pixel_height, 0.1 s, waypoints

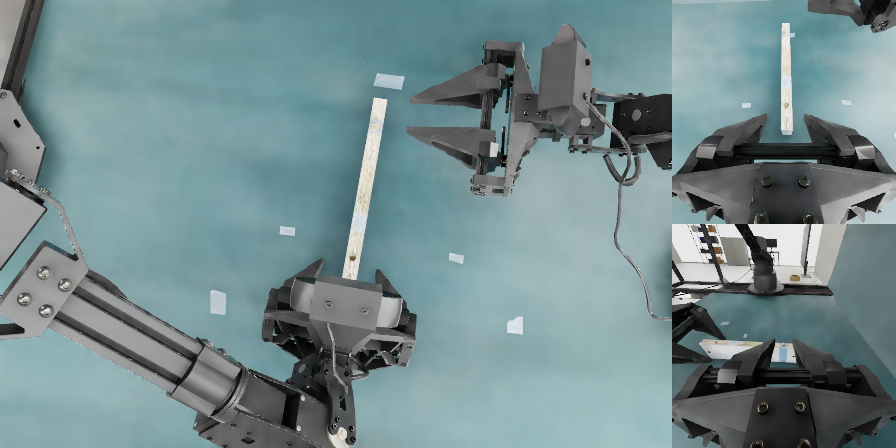R 82 599 232, -98 18 12, 12 -2 99, 27. L 9 670 74, 12 62 77, 98 3 -18, 59. Camera 703, -1 98 19, 100 1 0

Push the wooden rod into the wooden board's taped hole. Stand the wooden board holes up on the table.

R437110122501500502501 L349289063499500499501
